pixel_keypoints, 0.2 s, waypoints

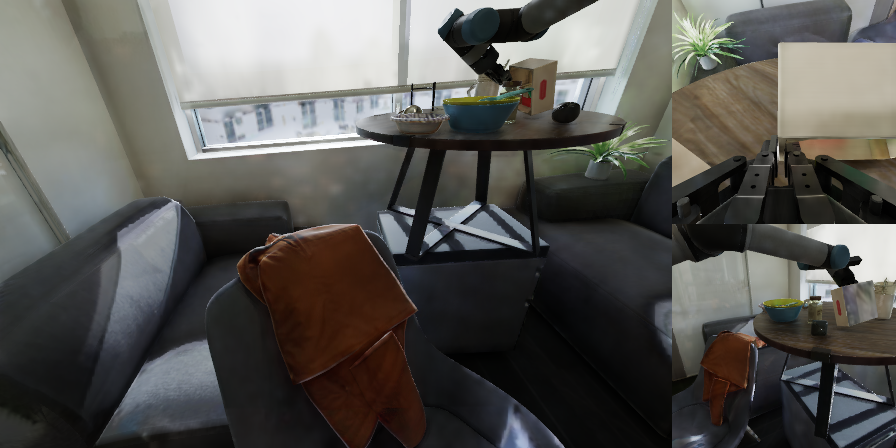R 569 -450 886, 81 50 31, -3 55 -83, 5. Camera 133, -6 -88 -46

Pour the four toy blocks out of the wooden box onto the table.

R642275519670298499673300508
